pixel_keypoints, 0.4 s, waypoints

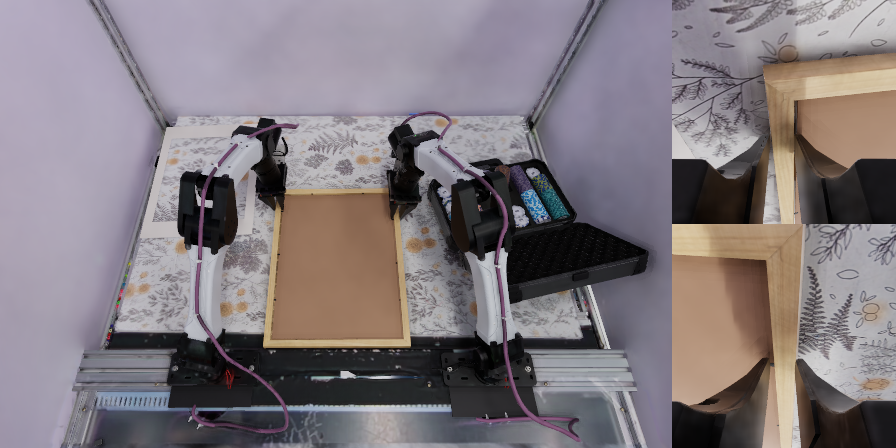R 163 -30 1090, -12 46 88, 99 6 10, 21. L -160 -55 1119, 14 43 89, 99 -4 -14, 19. Camera 954, -2 -50 -86

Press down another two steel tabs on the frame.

R568451507554487507565487505 L434437498451474497435474496
